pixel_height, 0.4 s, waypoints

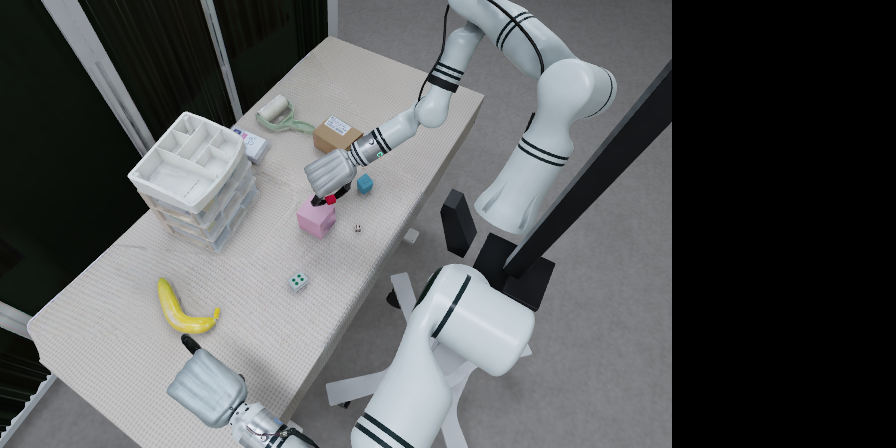R -16 810 556, 8 99 -15, -89 0 -46, 21, tips -15 95 114, -34 116 140, -33 83 87, -45 85 69, -60 80 59. L -218 734 162, -24 81 53, -71 -53 47, 105, tips -9 67 142, 4 160 146, 14 81 85, 30 86 76, 47 83 69. Camera 915, 0 86 51, 100 0 0

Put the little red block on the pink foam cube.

R373196077500478500489t500500501i500500500
